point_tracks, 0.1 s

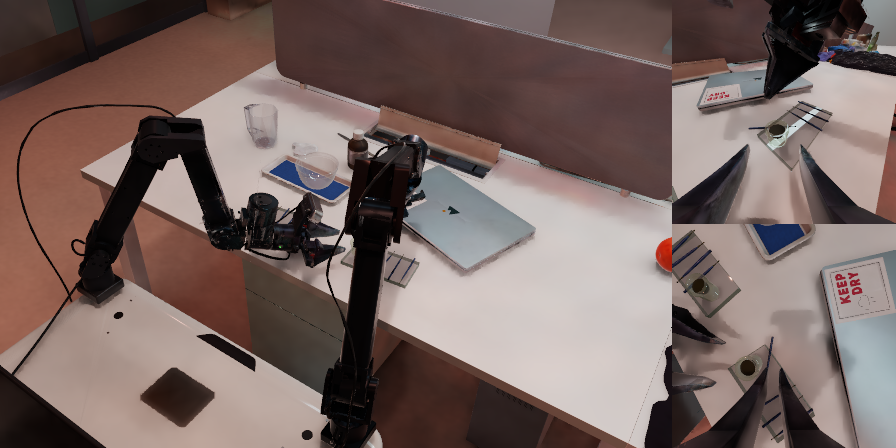R 90 -6 1371, -25 44 86, 91 -21 37, 13. L 2 36 1368, 95 6 30, 20 62 -76, 56. Camera 940, 0 -78 -63
0: (395.8, 194.6, 1.268)
1: (370.8, 222.9, 1.365)
2: (384.4, 219.6, 1.378)
10: (282.2, 237.6, 1.332)
11: (340.3, 252.2, 1.339)
12: (333.3, 229.6, 1.396)

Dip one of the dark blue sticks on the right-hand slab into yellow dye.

0: (388.3, 191.4, 1.294)
1: (373.0, 232.2, 1.377)
2: (387.5, 229.5, 1.386)
10: (282.0, 237.0, 1.331)
11: (340.1, 251.5, 1.337)
12: (333.2, 229.0, 1.395)
